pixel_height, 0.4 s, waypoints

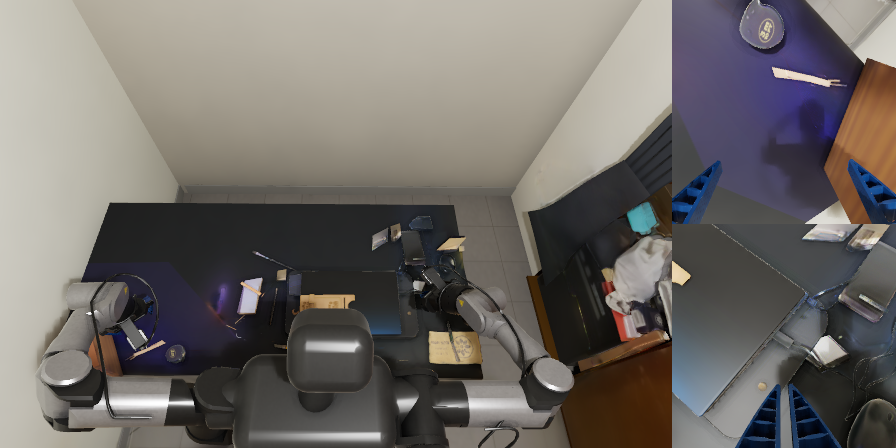R 296 1244 462, -35 85 40, 76 0 65, 6. L -621 1191 356, -12 99 4, -76 -6 -65, 95. Camera 1402, 0 86 51, 100 0 0

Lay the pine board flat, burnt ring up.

R424295158500500500499 L080328240501520504503
